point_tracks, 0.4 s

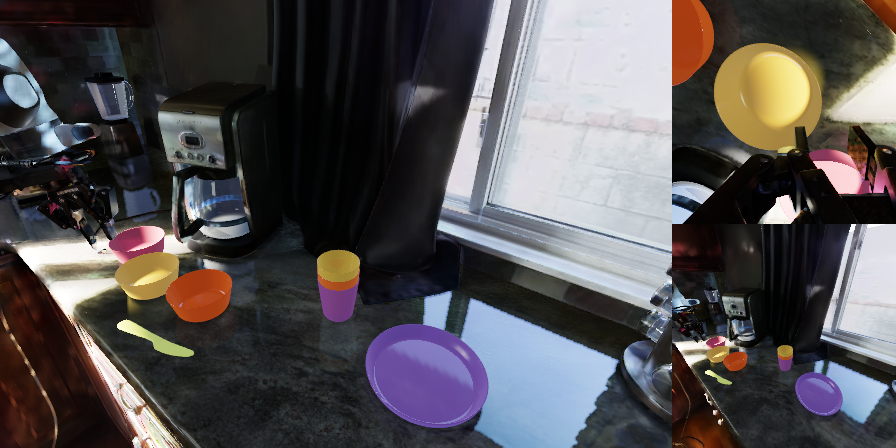R -457 22 694, 22 84 50, -97 23 5, 36. Camera 480, 1 -88 -47
0: (64.2, 179.6, 0.634)
1: (114.7, 231.9, 0.693)
2: (87.9, 238.3, 0.696)

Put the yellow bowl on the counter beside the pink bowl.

0: (59.9, 176.6, 0.630)
1: (109.4, 230.5, 0.687)
2: (81.7, 236.6, 0.689)
